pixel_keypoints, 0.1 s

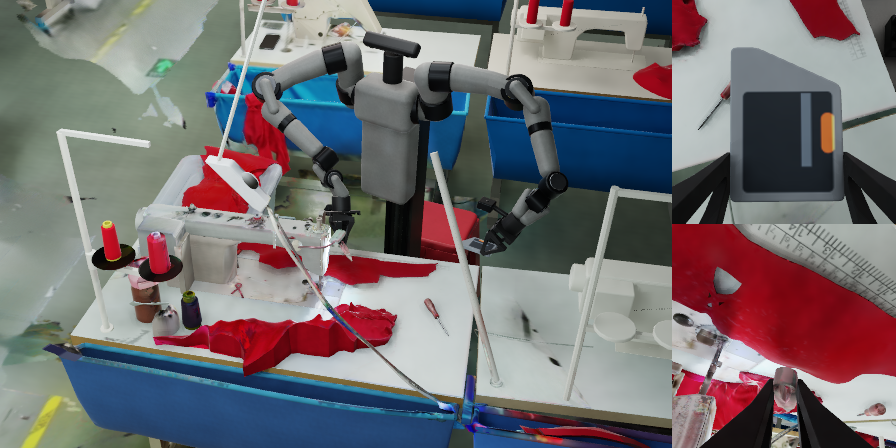R 19 50 2531, 3 100 6, 94 -5 33, 15. L 424 63 2326, -54 60 59, 47 -37 80, 68. Camera 1600, 0 -81 -58

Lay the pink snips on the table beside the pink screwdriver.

R515470496514529498520529496 L680495500654528493648539507
